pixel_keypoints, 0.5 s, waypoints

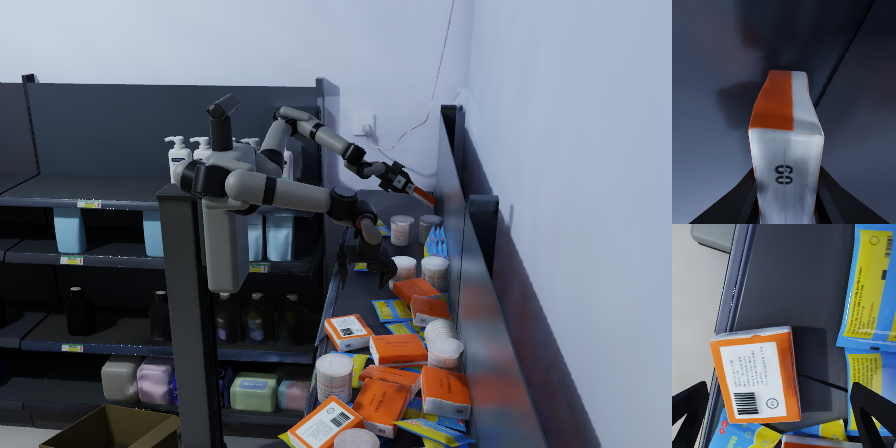R 61 145 1551, -15 86 48, 98 4 22, 90. L 249 -120 2199, 78 44 45, -54 83 11, 29. Camera 788, 0 -94 -34

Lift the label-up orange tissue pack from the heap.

R529550464500615468542610472 L546438526569461530572454532
